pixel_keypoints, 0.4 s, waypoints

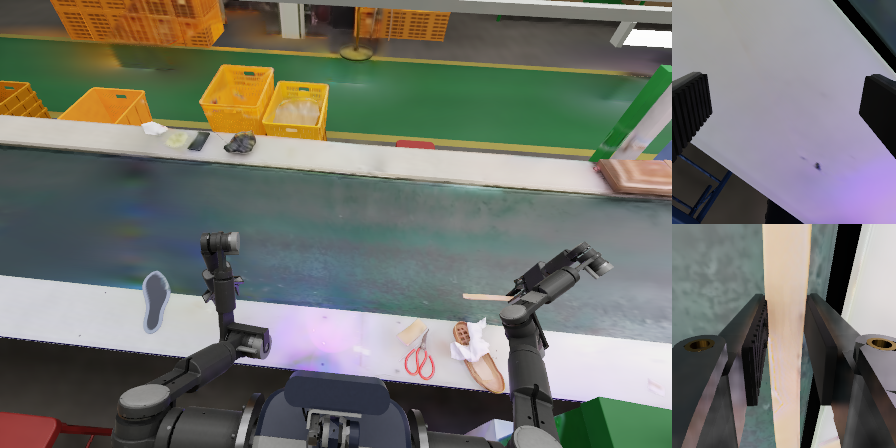R 673 284 1284, -23 62 75, -7 76 -65, 19. L -397 276 1224, -6 66 74, 80 -41 43, 75. Camera 1301, 2 -64 -77

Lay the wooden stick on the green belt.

R679613579660628570662636577 L386587500
